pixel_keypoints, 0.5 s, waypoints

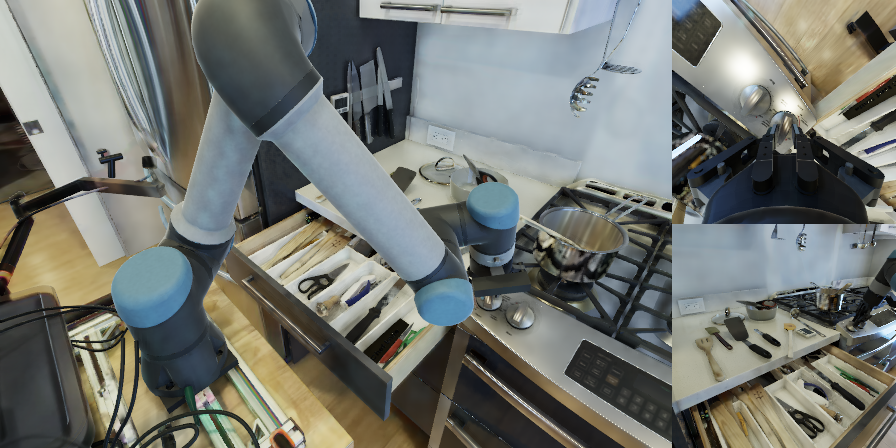R 328 143 778, 29 61 74, -96 17 23, 23. Camera 632, -3 -82 -58

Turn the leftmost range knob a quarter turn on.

R653555501656589516648610485
